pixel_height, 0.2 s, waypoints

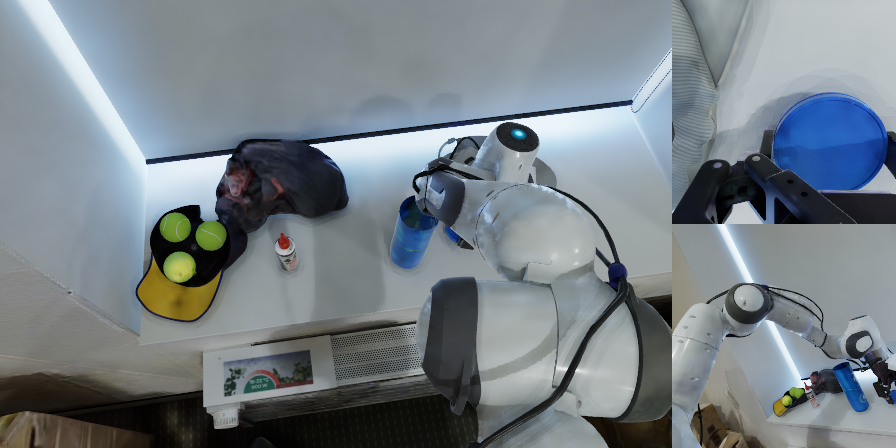R 279 965 480, 0 100 2, -18 2 -98, 78. Camera 985, -1 89 45, 100 1 0

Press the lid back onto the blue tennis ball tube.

R468216094498500500460
